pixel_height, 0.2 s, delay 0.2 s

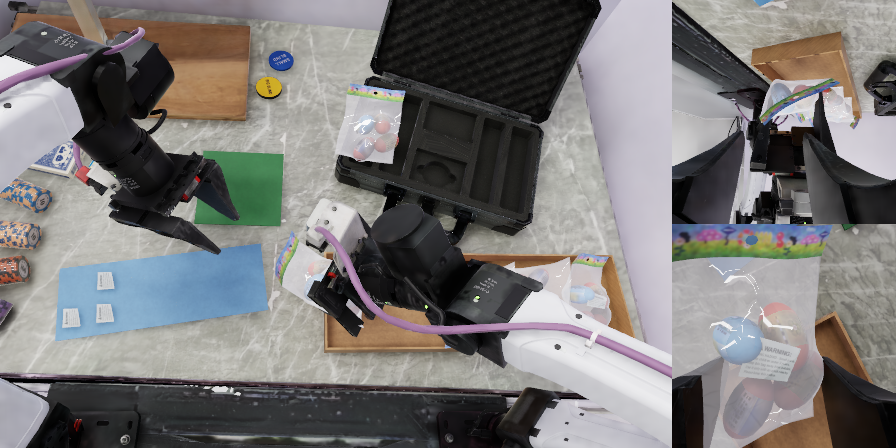R 56 615 184, -65 69 32, 45 1 89, 69. L -99 529 224, 40 89 -22, 40 4 92, 46. Camera 707, 8 91 41, 100 -9 0

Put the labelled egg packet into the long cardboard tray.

R366284094503546501493 L178237160504488512501
